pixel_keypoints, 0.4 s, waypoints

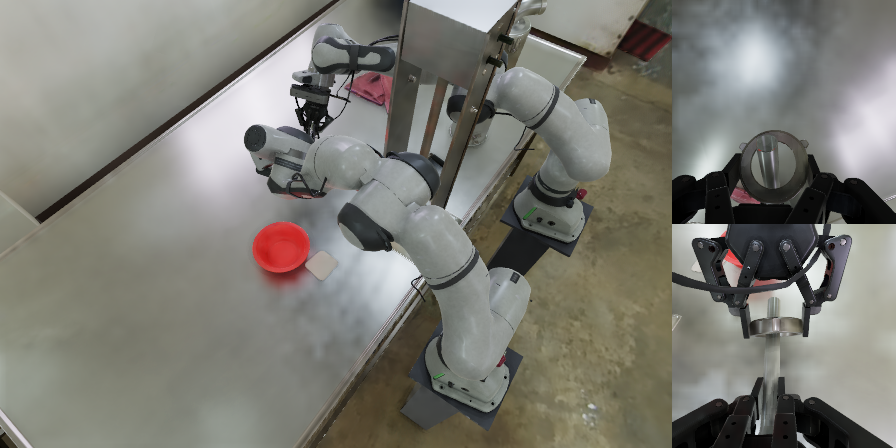R -87 -293 1415, -21 88 43, -92 -33 21, 17. L -120 -228 1391, 23 -3 97, -92 -33 21, 67. Camera 1198, -1 -52 -85

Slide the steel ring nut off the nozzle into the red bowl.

R481318500477372501471370499 L442432444444453443457460448
